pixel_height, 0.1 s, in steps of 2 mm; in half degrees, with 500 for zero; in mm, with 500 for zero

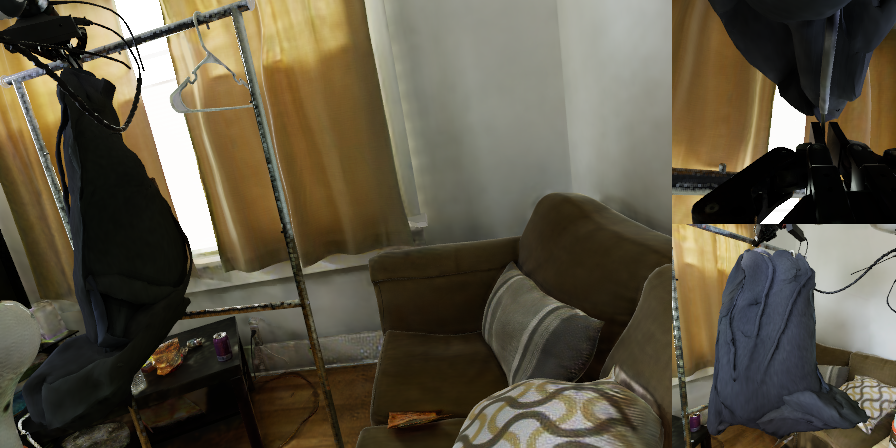R -590 -275 1067, -14 56 82, -97 7 -22, 7. Camera 858, -5 23 97, 98 21 0

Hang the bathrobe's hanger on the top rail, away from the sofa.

R085059577506520505493
